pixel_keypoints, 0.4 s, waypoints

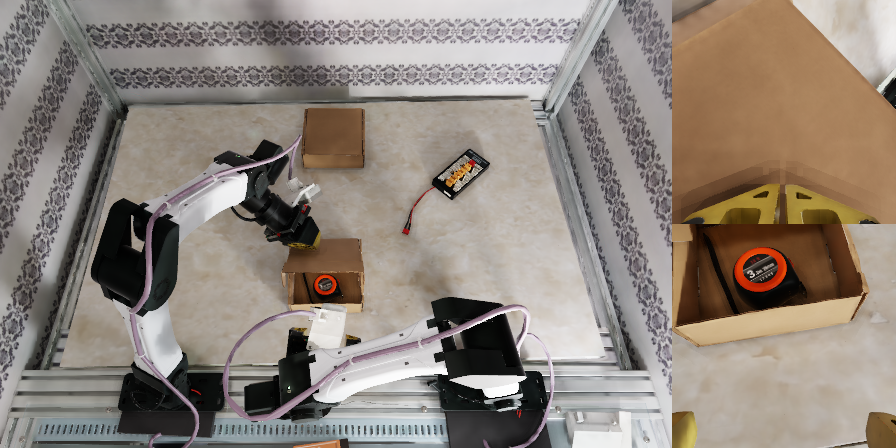R -19 207 871, 8 -26 96, 99 15 -4, 69. L -45 41 952, 67 57 47, 64 -13 -76, 0. Camera 966, -2 -50 -87

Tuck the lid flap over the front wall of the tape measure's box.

R489722504473663506524675500 L436508506478558521471558519
